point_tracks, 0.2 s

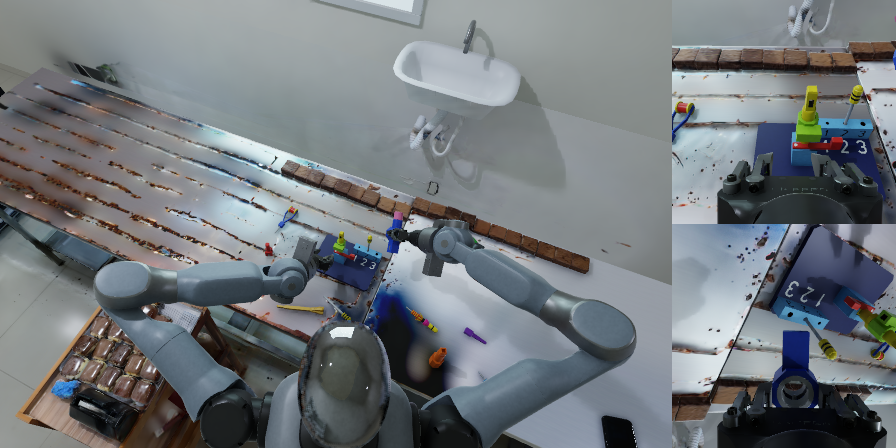R 184 31 1273, -36 -7 93, -92 -15 -36, 44. L -32 92 1265, 29 -12 95, 91 36 -23, 43. Camera 1229, 2 -56 -83
0: (415.9, 237.9, 1.162)
1: (403.9, 235.3, 1.285)
2: (386.1, 232.3, 1.262)
10: (312.3, 261.8, 1.151)
11: (334.7, 257.4, 1.258)
12: (316.5, 249.9, 1.272)

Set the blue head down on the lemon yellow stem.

0: (412.9, 237.3, 1.155)
1: (395.9, 230.0, 1.272)
2: (382.3, 229.5, 1.249)
10: (310.7, 262.5, 1.150)
11: (333.5, 258.1, 1.257)
12: (315.0, 250.4, 1.271)
